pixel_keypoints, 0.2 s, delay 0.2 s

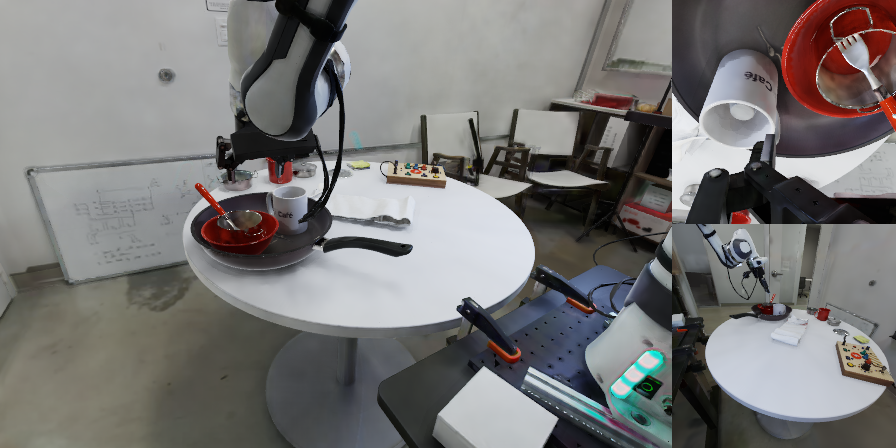R -165 -94 703, -19 61 77, -92 17 -36, 87. Camera 417, 3 -88 -47

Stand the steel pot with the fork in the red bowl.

done
